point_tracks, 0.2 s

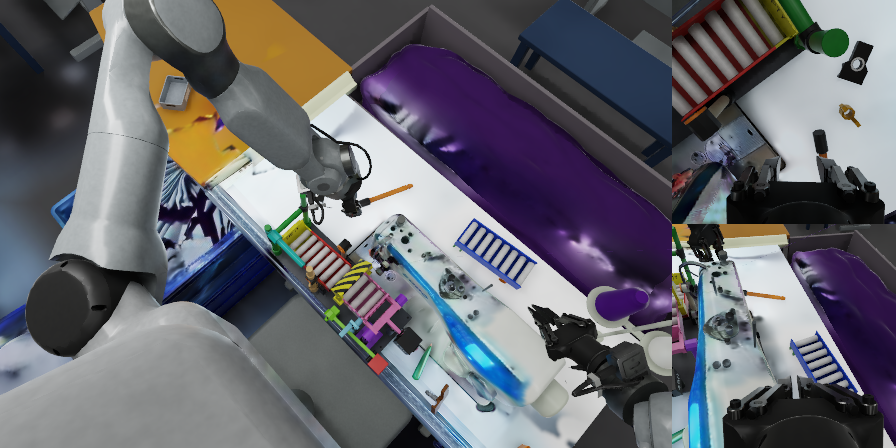R 374 161 836, -22 -33 92, 88 -47 4, 9. L 50 -45 1069, 23 24 94, -18 -94 28, 43. Camera 1086, 0 -34 -94
0: (579.1, 346.1, 0.726)
1: (526.4, 312.7, 0.836)
2: (539.6, 305.3, 0.837)
10: (346.1, 190.1, 0.956)
11: (354.1, 193.3, 1.078)
12: (359.0, 217.5, 1.061)

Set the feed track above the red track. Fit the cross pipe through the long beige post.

0: (582.0, 304.7, 0.768)
1: (529.0, 286.9, 0.880)
2: (540.1, 278.4, 0.883)
10: (353.9, 179.2, 1.016)
11: (357.1, 185.7, 1.140)
12: (366.6, 206.8, 1.119)
